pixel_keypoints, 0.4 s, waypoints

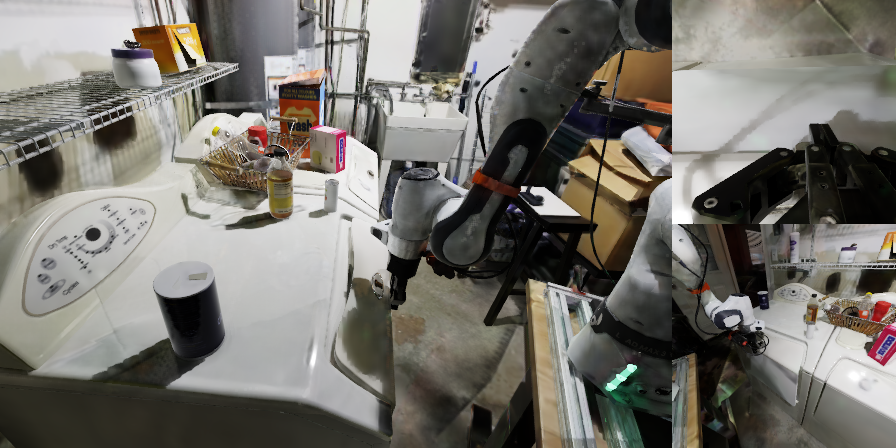R 141 196 793, -6 85 52, -14 51 -85, 0. Camera 468, 5 -85 -52

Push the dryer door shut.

R553563515546614518548626511
